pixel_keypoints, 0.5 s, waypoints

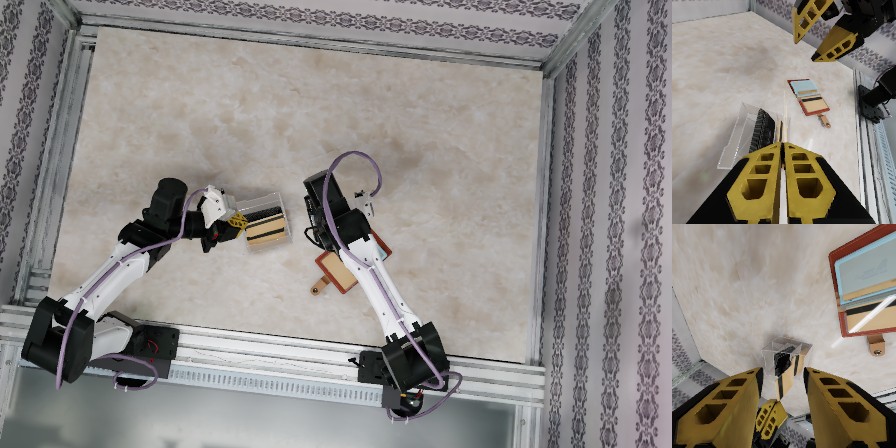R -37 -21 1321, -25 -12 96, 27 94 19, 40. L -200 0 1345, 85 -2 52, 30 84 -46, 0. Camera 1451, 0 -18 -98

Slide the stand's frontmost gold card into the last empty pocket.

R498497492465464488498524498 L356500502412506498410500498
